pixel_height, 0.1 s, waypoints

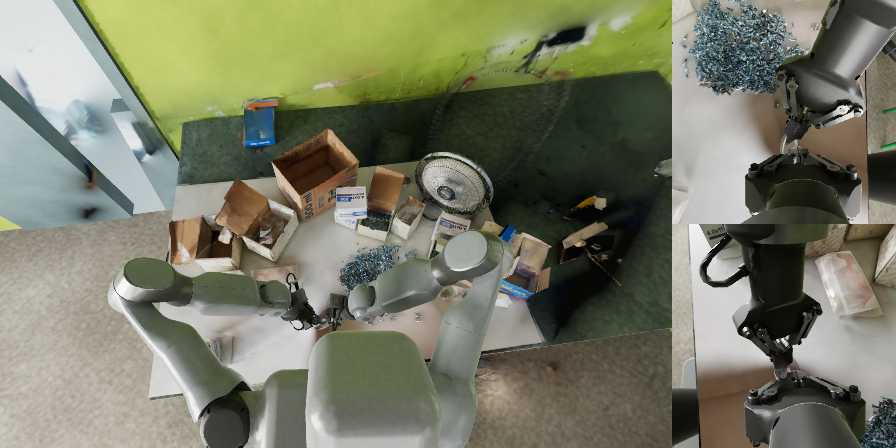R -32 1209 246, -41 91 4, 9 -1 100, 0. L -38 1216 227, 48 88 -4, 30 -21 -93, 1. Camera 1288, 1 89 45, 100 -1 0

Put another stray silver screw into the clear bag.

R324317086499501499514 L321322071500500500499
